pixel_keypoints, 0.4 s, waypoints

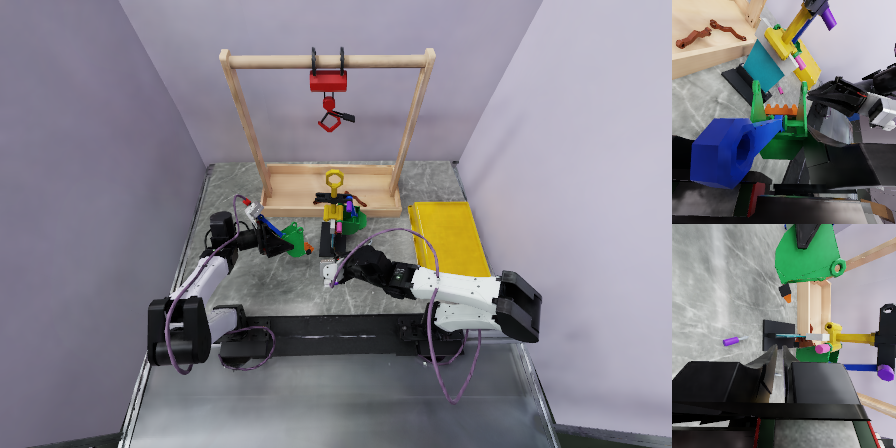R 5 102 881, -75 -16 64, 2 -98 -22, 10. L -159 56 892, 91 -22 36, 41 23 -88, 70. Camera 968, 0 -53 -85

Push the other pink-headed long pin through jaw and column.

R535585502508552501516537498 L417506537456513571453498516
